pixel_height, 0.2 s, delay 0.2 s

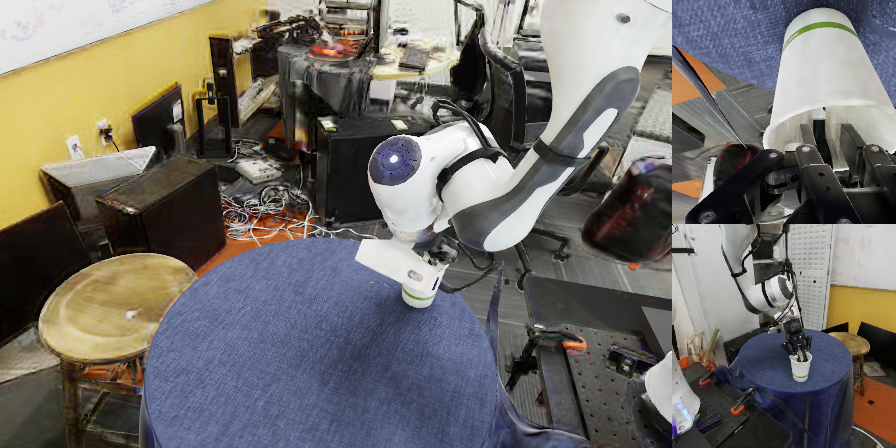R 199 533 650, 34 82 46, -80 0 60, 27. Camera 631, 2 58 81, 100 -4 0

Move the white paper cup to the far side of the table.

R429255101498500502499
